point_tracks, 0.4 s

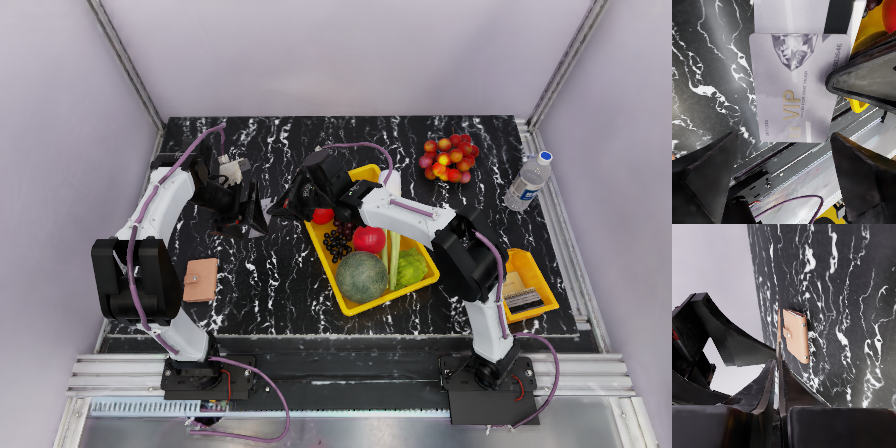R -143 -33 947, -77 -3 64, 55 48 68, 2. L -191 15 935, 55 32 77, 83 -16 -53, 75. Camera 963, -1 -50 -86
0: (312.2, 209.7, 0.870)
1: (270.9, 207.2, 0.940)
2: (277.1, 211.9, 0.954)
10: (210.4, 212.5, 0.842)
11: (267.6, 227.3, 0.910)
12: (237.1, 233.8, 0.960)

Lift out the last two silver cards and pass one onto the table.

0: (313.3, 210.9, 0.873)
1: (273.5, 209.1, 0.946)
2: (279.3, 213.4, 0.959)
10: (210.5, 211.2, 0.840)
11: (269.0, 225.1, 0.903)
12: (239.2, 232.3, 0.957)
